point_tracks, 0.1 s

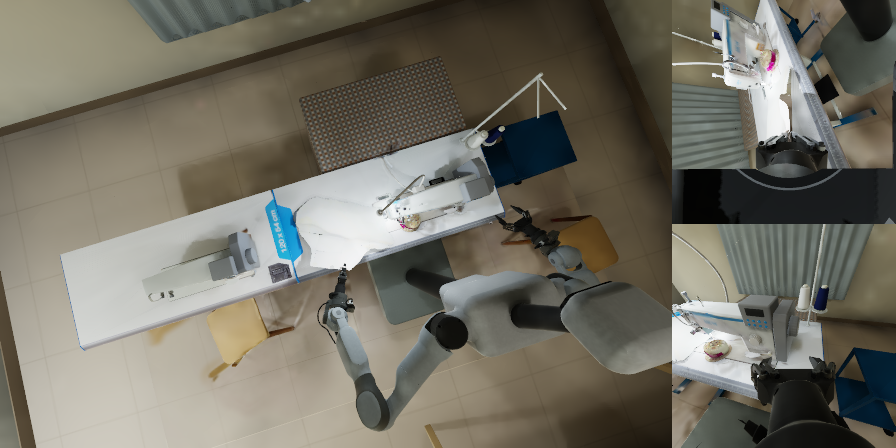R 806 -62 1265, -43 -64 64, 85 -53 4, 89. L 43 206 1312, 17 -70 70, -8 69 72, 10. Camera 1447, 0 -8 -100
0: (526.0, 227.4, 1.188)
1: (494.4, 217.1, 1.262)
2: (513.1, 205.2, 1.267)
10: (340.8, 286.2, 1.228)
11: (344.3, 267.2, 1.323)
12: (345.0, 263.6, 1.301)

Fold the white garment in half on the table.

10: (340.2, 275.8, 1.179)
11: (343.8, 258.9, 1.280)
12: (344.3, 255.9, 1.268)
